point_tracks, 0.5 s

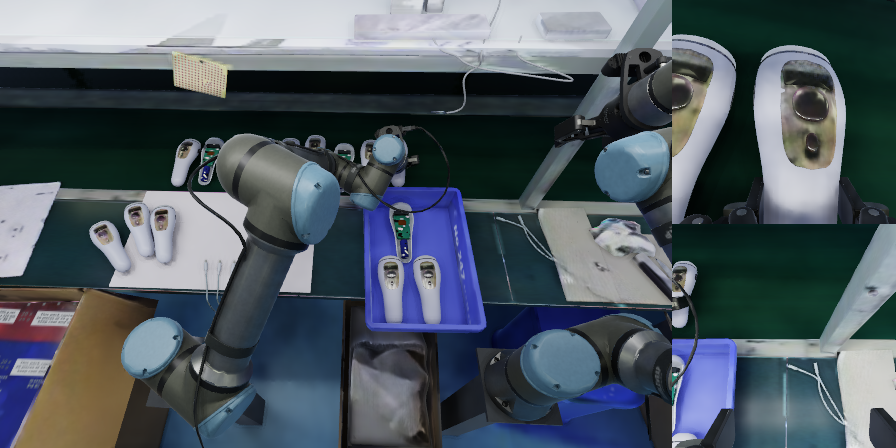R 480 -159 742, 2 12 99, 100 2 -3, 87. L 200 -186 1214, 24 -3 97, 96 -12 -25, 50. Camera 953, -2 -55 -83
0: (624.3, 118.8, 0.623)
1: (552.0, 142.8, 0.744)
2: (607.3, 143.6, 0.741)
10: (394.4, 161.6, 1.098)
11: (408.8, 164.7, 1.206)
12: (387.1, 168.0, 1.223)

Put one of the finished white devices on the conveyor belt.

10: (393.9, 163.9, 1.106)
11: (410.9, 166.1, 1.211)
12: (384.3, 170.5, 1.233)
